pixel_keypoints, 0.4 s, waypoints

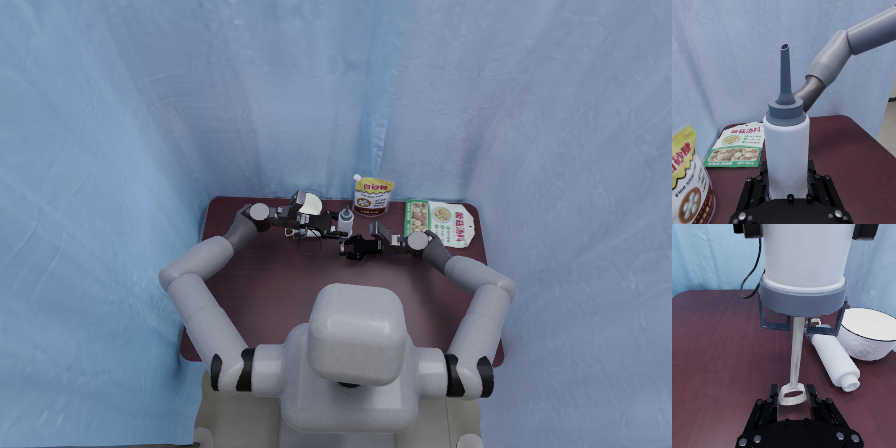R 24 84 1358, -96 7 28, 8 -87 49, 32. L 27 9 1221, 99 14 1, -12 87 -48, 43. Camera 1285, 2 -48 -88

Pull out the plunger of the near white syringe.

R541535506506543512507534500 L470496500508509508509500492
